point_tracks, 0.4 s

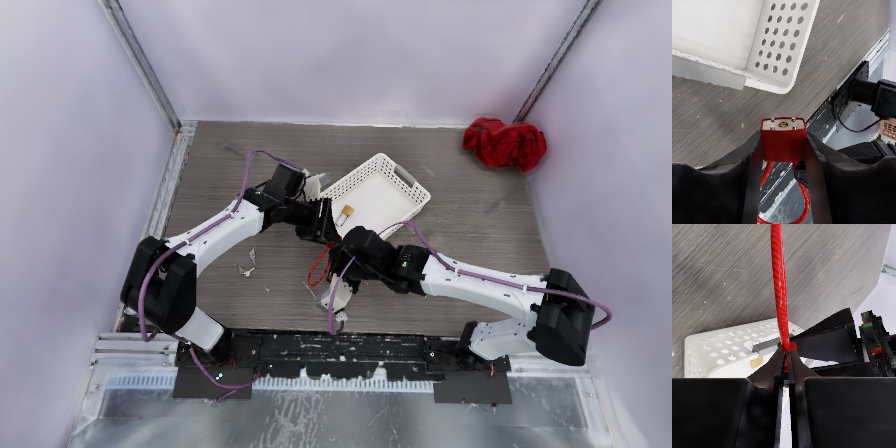R -8 73 853, -65 10 75, -64 -60 -48, 4. L -8 38 884, 74 24 63, 66 -7 -75, 33. Camera 933, 1 -48 -88
0: (369.3, 252.5, 0.763)
1: (336.1, 257.5, 0.859)
2: (329.4, 251.8, 0.847)
10: (292.9, 228.0, 0.809)
11: (339.9, 238.9, 0.864)
12: (325.8, 239.6, 0.904)

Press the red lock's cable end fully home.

0: (368.8, 254.5, 0.759)
1: (338.5, 260.3, 0.861)
2: (327.2, 250.4, 0.841)
10: (293.0, 228.2, 0.808)
11: (335.5, 239.3, 0.875)
12: (330.3, 239.6, 0.890)
